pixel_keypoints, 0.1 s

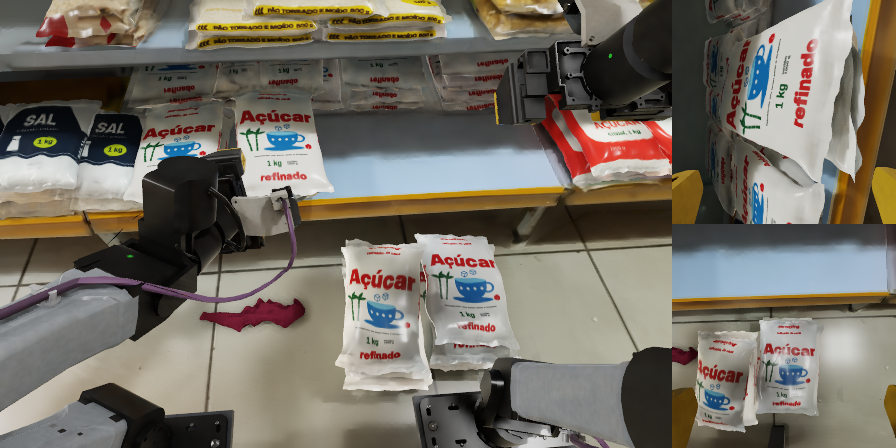R 240 -124 432, -4 10 99, 100 -4 5, 93. L -131 -49 582, 21 -46 86, 16 89 43, 83. Camera 603, 1 -54 -84

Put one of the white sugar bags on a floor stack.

L395496570434468550423384531
